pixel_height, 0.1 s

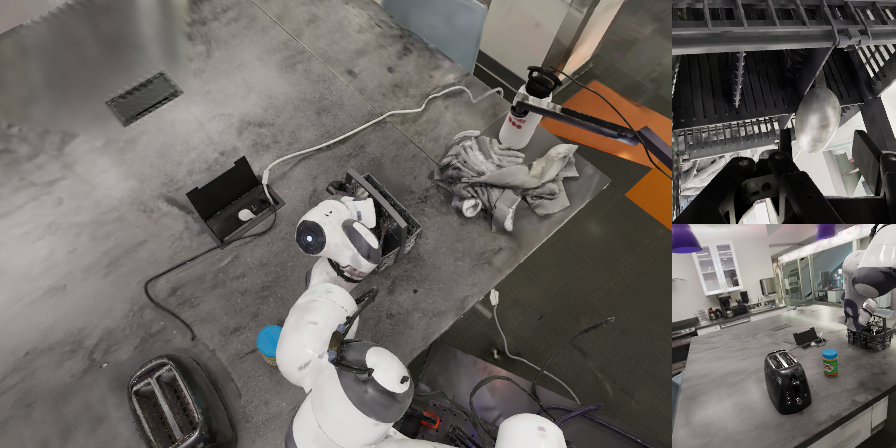R 51 1068 644, 32 67 67, -75 -25 61, 49. Camera 1219, -1 89 46, 100 1 0

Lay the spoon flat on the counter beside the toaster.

R360197144497496503499
